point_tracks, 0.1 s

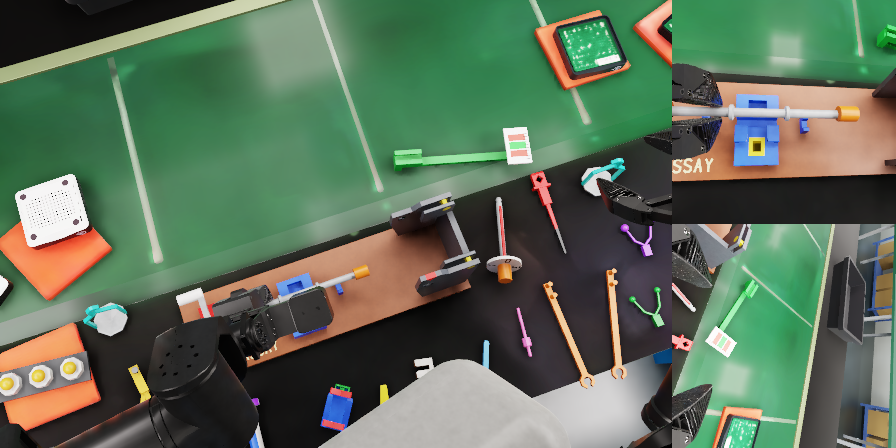R 383 -91 968, -55 -42 72, 76 -61 22, 92. L -101 123 1077, 15 -8 99, 32 95 3, 10. Camera 1142, 0 -29 -96
0: (697.5, 191.9, 0.881)
1: (588.7, 182.0, 0.955)
2: (644.3, 133.6, 0.980)
10: (247.9, 321.7, 0.958)
11: (272.7, 314.1, 1.077)
12: (266.4, 295.6, 1.076)

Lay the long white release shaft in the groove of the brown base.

10: (248.0, 322.9, 0.962)
11: (271.8, 312.2, 1.080)
12: (267.5, 299.8, 1.080)
